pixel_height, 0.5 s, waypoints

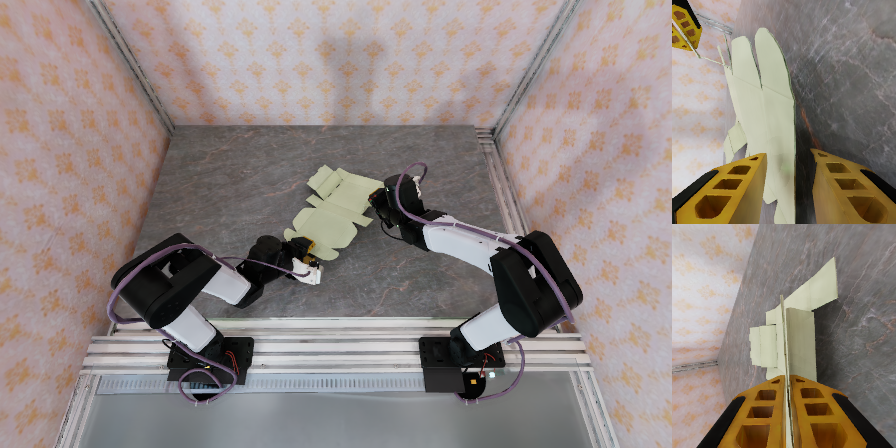R 112 735 496, -28 61 74, 53 74 -40, 1. L -66 813 373, 66 48 58, -9 81 -58, 31. Camera 851, 0 87 49, 100 0 0

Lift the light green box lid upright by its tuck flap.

R376198117500500501499 L313248048499498498469
